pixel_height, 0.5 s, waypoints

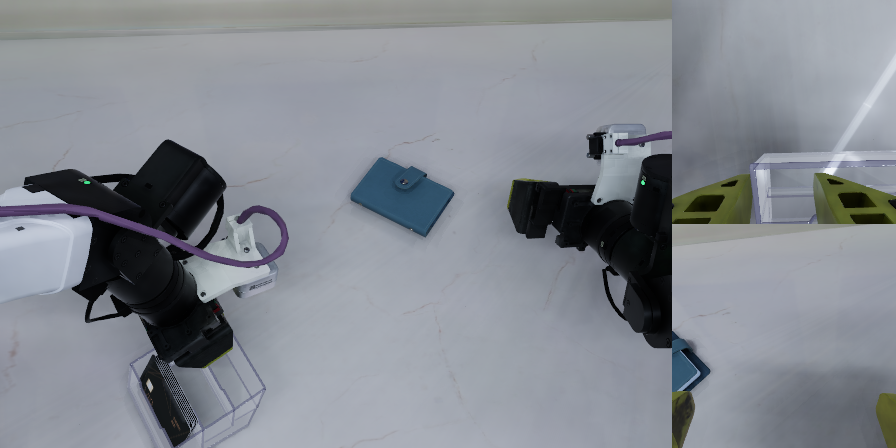R 256 627 496, -22 42 88, 97 16 16, 95. L -136 656 329, 21 97 11, 52 -2 -85, 34. Camera 710, 0 82 58, 100 0 0

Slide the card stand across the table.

R564186083 L205329054502501501499
